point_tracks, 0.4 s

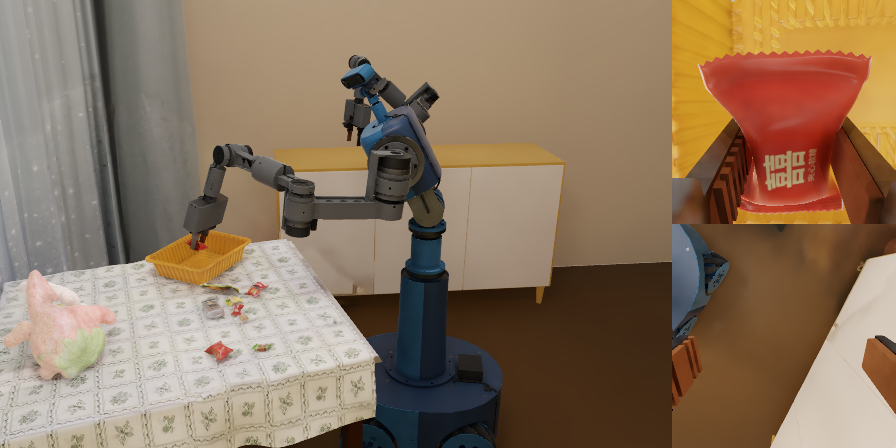R 72 -332 2577, -11 93 34, -48 -35 80, 68. L -410 59 1923, -31 86 40, 45 -24 86, 29. Base. Head 35 42. Camera 818, 0 -94 -34
0: (357.8, 110.4, 2.535)
1: (359.7, 143.2, 2.541)
2: (348.6, 137.6, 2.612)
10: (207.0, 208.7, 1.875)
11: (202.9, 241.8, 1.944)
12: (192.3, 246.2, 1.902)
base: (0.000, 0.000, 0.000)
head: (0.616, 0.741)

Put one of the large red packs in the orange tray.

0: (357.9, 110.4, 2.535)
1: (359.7, 143.1, 2.541)
2: (348.6, 137.6, 2.612)
10: (207.2, 216.5, 1.883)
11: (202.8, 249.3, 1.951)
12: (192.8, 253.6, 1.911)
base: (0.000, 0.000, 0.001)
head: (0.613, 0.742)
